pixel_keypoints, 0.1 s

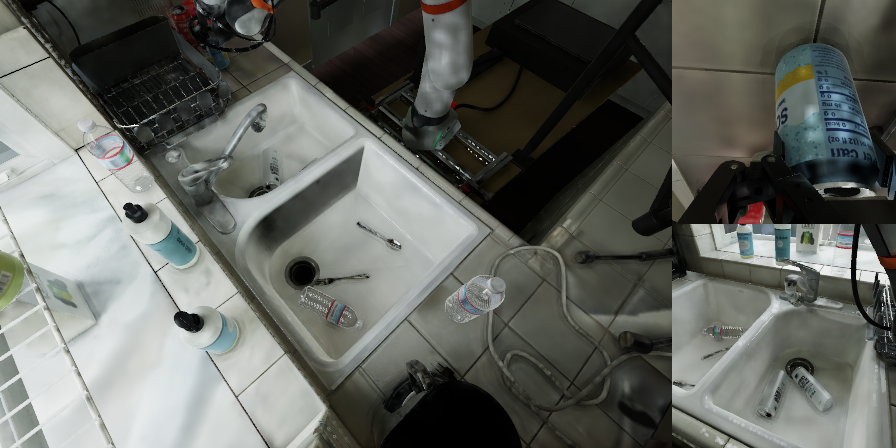R -408 -600 1021, -34 8 94, -70 64 -31, 59. Camera 723, 0 -46 -89

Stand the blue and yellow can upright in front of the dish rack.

R376189507388218508366235505
